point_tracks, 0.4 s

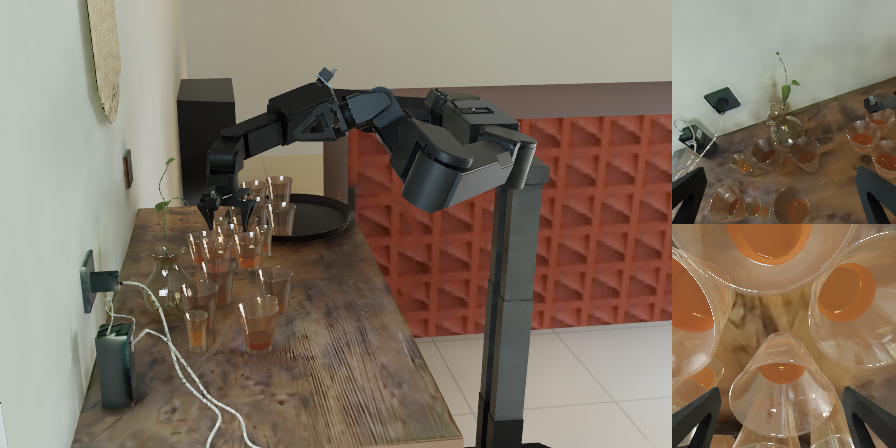R -259 6 1907, 0 94 33, -98 -7 20, 82. L -70 -180 1599, -93 37 3, 1 -4 100, 99. Camera 737, 0 -94 -34
0: (225.8, 178.4, 1.868)
1: (248.5, 227.9, 1.897)
2: (208.1, 225.1, 1.917)
10: (356.5, 112.2, 1.596)
11: (302.9, 136.7, 1.659)
12: (299.5, 132.7, 1.539)

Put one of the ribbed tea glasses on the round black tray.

0: (226.1, 180.6, 1.870)
1: (249.1, 229.9, 1.901)
2: (208.1, 227.0, 1.920)
